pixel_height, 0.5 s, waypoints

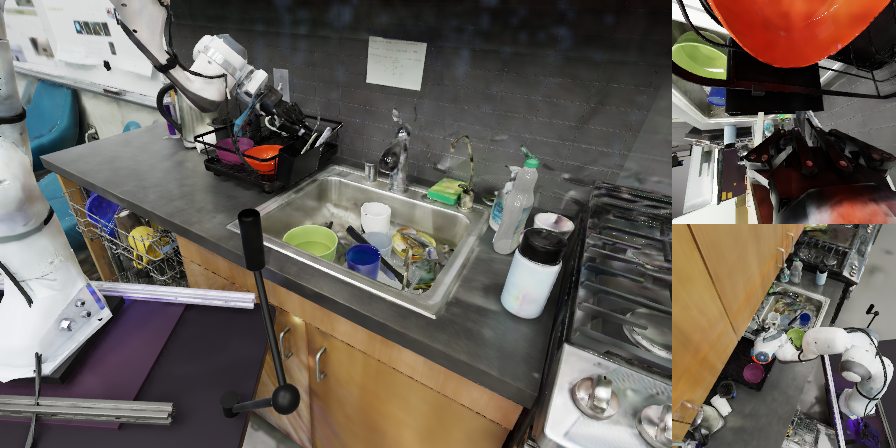R -73 343 995, 77 63 -6, 20 -16 97, 17. Camera 644, 1 54 84, 100 -1 0

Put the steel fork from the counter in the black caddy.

R309133302500500500483
